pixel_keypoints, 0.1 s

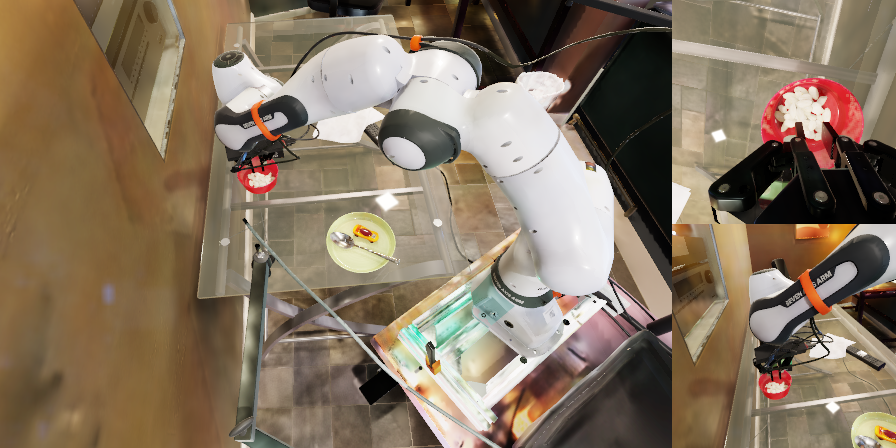R -225 -162 1069, 0 53 85, -96 23 -15, 24. Camera 898, 0 -53 -85

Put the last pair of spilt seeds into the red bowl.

R415370497433412498414418497
